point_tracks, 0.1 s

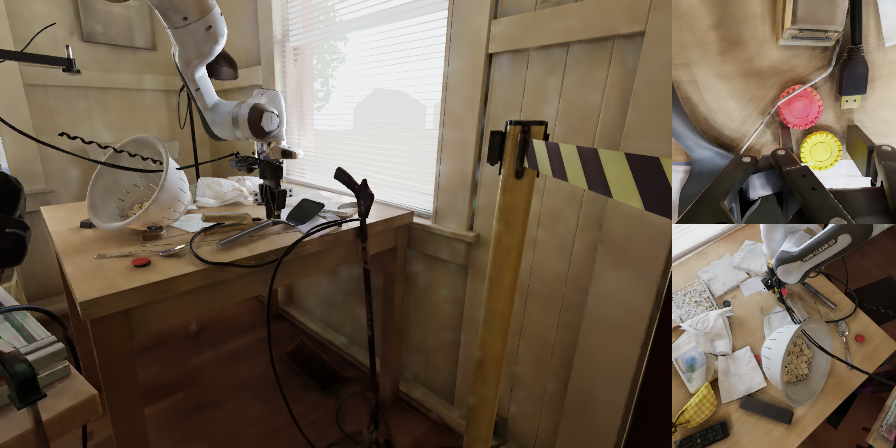R -183 -19 1038, -1 96 27, -56 -23 79, 47. Camera 283, 0 -96 -28
0: (271.5, 176.2, 1.005)
1: (278.2, 219.9, 1.011)
2: (268.5, 215.0, 1.064)

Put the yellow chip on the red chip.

0: (271.7, 176.8, 1.007)
1: (279.1, 220.3, 1.014)
2: (269.2, 215.4, 1.066)
